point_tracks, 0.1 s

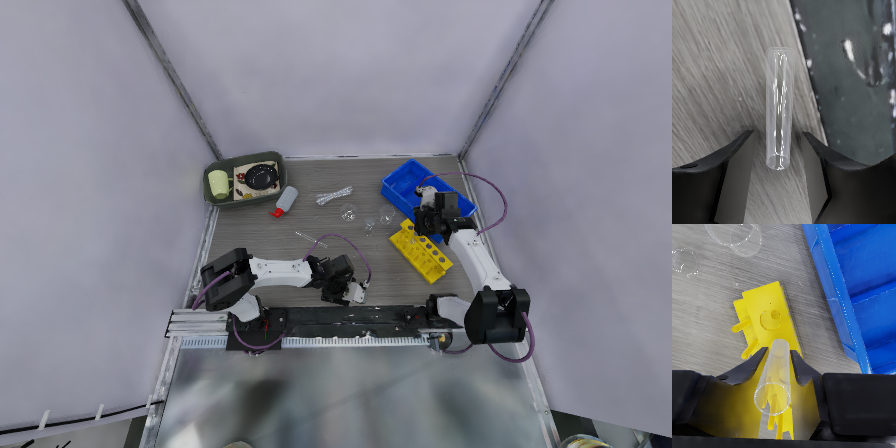R 298 10 942, -17 -14 98, 96 -26 13, 19. L 7 254 948, 44 55 71, -30 84 -46, 40. Camera 966, -3 -50 -87
0: (437.4, 232.3, 0.825)
1: (414.1, 228.1, 0.940)
2: (424.0, 225.3, 0.945)
10: (322.1, 281.4, 0.862)
11: (335.4, 302.5, 0.934)
12: (340.4, 286.6, 0.961)

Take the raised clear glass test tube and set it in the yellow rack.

0: (437.3, 232.4, 0.828)
1: (410.6, 228.7, 0.941)
2: (427.1, 223.8, 0.949)
10: (322.2, 281.4, 0.862)
11: (337.2, 297.1, 0.943)
12: (338.8, 291.8, 0.952)
